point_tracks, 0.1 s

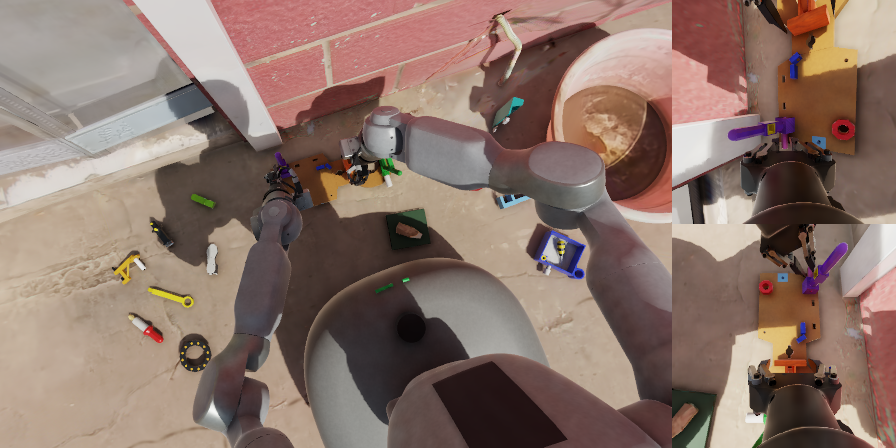R 30 -150 1120, -25 13 96, -30 -95 5, 74. L -167 -137 1127, -16 -46 87, 25 84 48, 19. Camera 1142, 0 -5 -100
0: (360.2, 156.7, 1.005)
1: (351.9, 185.5, 1.117)
2: (341.7, 153.4, 1.123)
10: (277.4, 191.5, 1.022)
11: (278.1, 180.9, 1.137)
12: (273.7, 168.5, 1.118)

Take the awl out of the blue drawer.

0: (360.5, 156.0, 1.003)
1: (352.1, 185.0, 1.116)
2: (341.9, 152.7, 1.121)
10: (277.5, 191.5, 1.023)
11: (278.0, 180.9, 1.137)
12: (273.6, 168.6, 1.118)
